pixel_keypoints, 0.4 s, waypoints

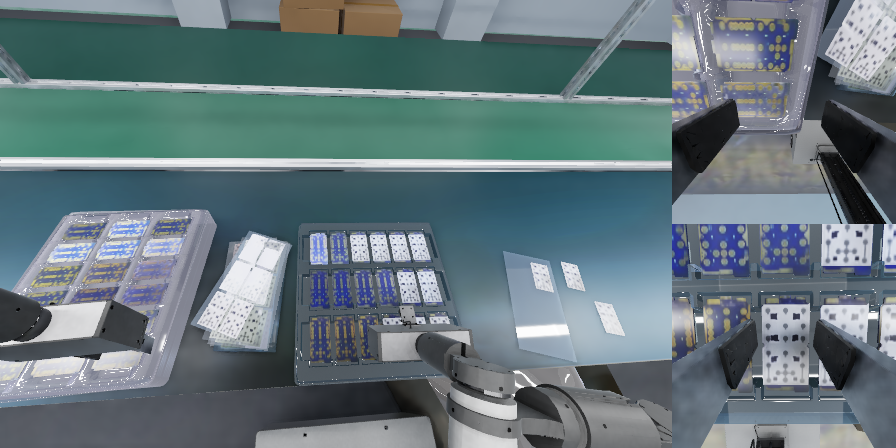R 131 230 565, -8 24 97, 100 1 8, 48. L -355 205 431, -4 56 83, 99 -7 9, 71. Camera 620, 7 -56 -83

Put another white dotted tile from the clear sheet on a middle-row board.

R583673483547658487575657486 L227661500314680499259689500
